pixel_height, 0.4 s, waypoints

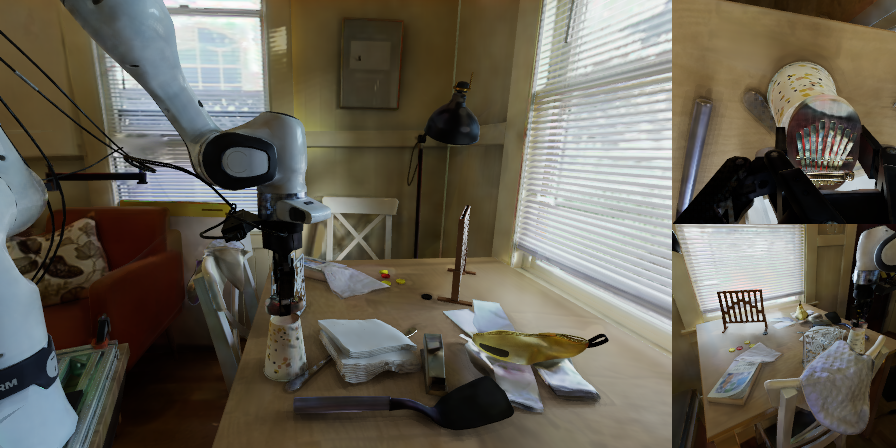R -100 287 590, -2 100 -1, -26 1 97, 52. Camera 424, 0 21 98, 100 -1 0

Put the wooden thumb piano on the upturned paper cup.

R283310125501503497460
